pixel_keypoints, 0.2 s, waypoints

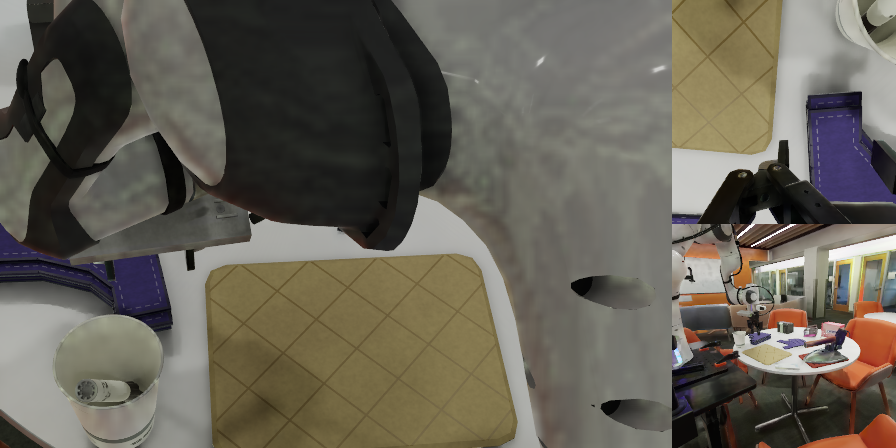R -168 35 952, -7 60 80, -98 13 -18, 66. Camera 871, 8 -61 -79

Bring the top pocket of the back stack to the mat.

R350418516405539512305548515
